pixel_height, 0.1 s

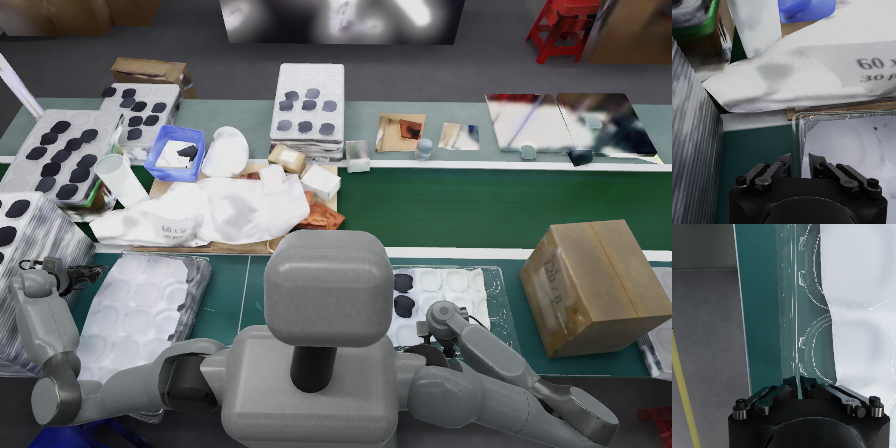R 354 1312 386, 25 97 -1, 1 0 100, 8. L -767 1205 633, 7 76 65, 99 3 -15, 21. Camera 1340, 0 83 55, 100 0 0

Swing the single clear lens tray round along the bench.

R448353022500501500492 L095265127497495501499
